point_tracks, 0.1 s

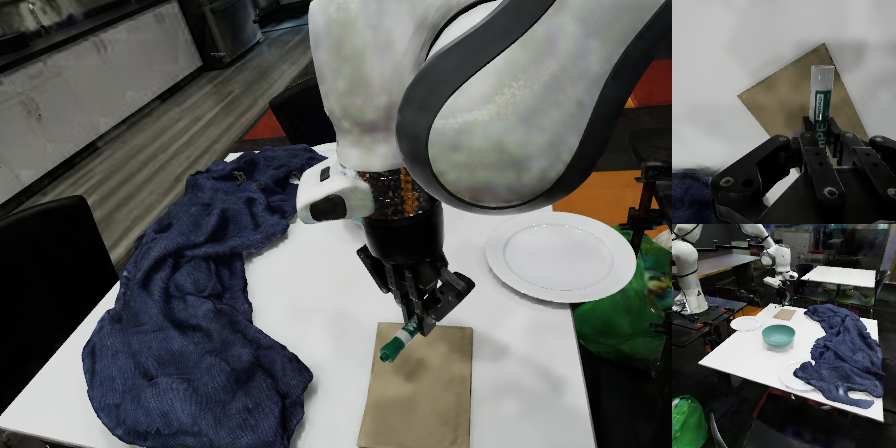R 93 105 477, 23 79 57, 67 29 -68, 17. Camera 465, -22 -78 -59
0: (404.7, 234.7, 0.409)
1: (406.8, 311.3, 0.489)
2: (433.3, 326.0, 0.464)

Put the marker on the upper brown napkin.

0: (407.8, 290.9, 0.410)
1: (413.7, 359.7, 0.488)
2: (428.0, 369.5, 0.474)
